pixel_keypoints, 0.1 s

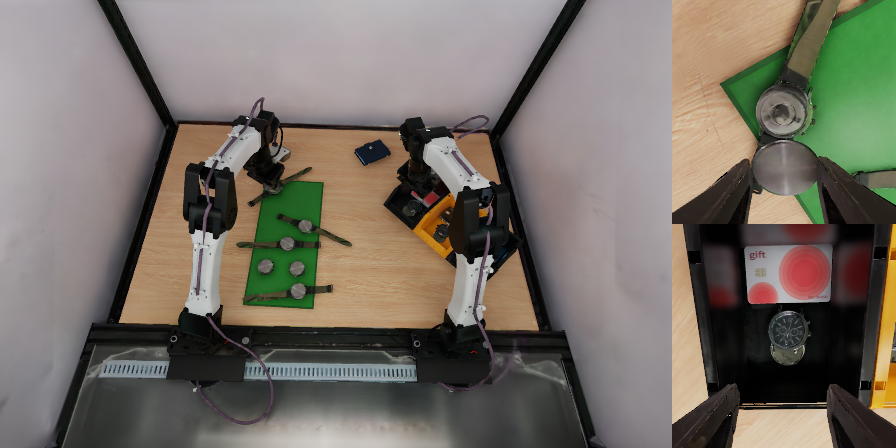R 230 -99 1058, 12 37 92, 67 65 -35, 52. L -203 -123 1114, 0 45 89, 87 44 -23, 39. Camera 972, 3 -50 -87

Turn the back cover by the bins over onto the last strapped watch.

R583418499571440498588461501 L426405501440447502427437500
